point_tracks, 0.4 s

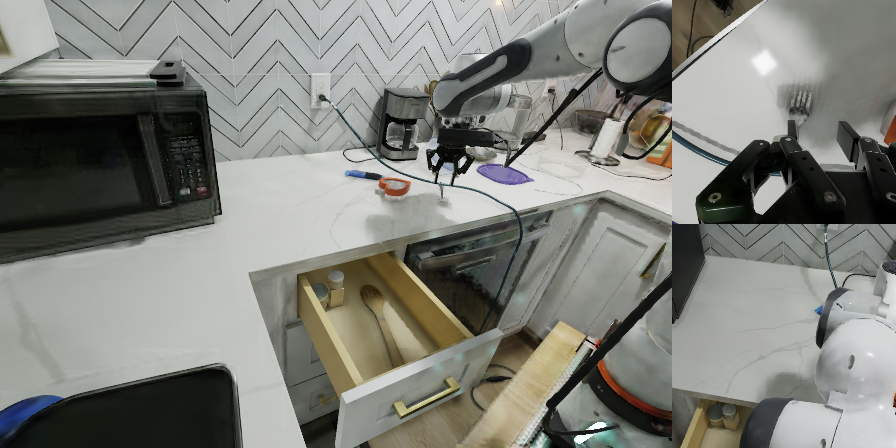R 332 -133 1002, -3 83 56, -98 -14 15, 44. Camera 477, 6 -84 -54
0: (452.9, 142.8, 0.935)
1: (454.8, 181.8, 0.997)
2: (433.3, 179.4, 1.007)

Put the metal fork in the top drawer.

0: (454.4, 138.7, 0.973)
1: (455.3, 177.2, 1.033)
2: (434.6, 174.3, 1.042)
